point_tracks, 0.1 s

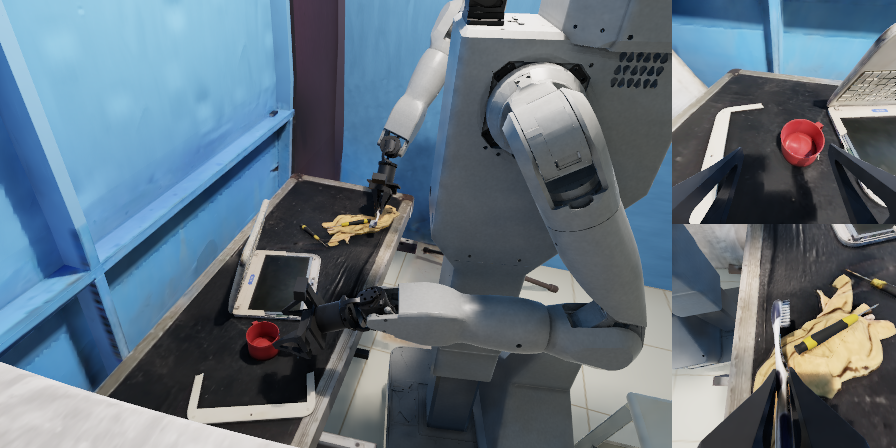R 138 -44 1430, -20 98 -4, -94 -18 28, 13. L -112 221 942, -91 26 32, 12 -56 82, 89. Camera 824, 0 -83 -56
0: (385.9, 174.0, 1.434)
1: (383.8, 211.1, 1.425)
2: (373.8, 209.4, 1.434)
10: (334.5, 316.6, 0.904)
11: (288.5, 309.3, 0.986)
12: (277.2, 348.2, 0.897)

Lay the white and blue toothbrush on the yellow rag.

0: (386.6, 176.8, 1.445)
1: (382.1, 213.3, 1.437)
2: (376.1, 212.2, 1.443)
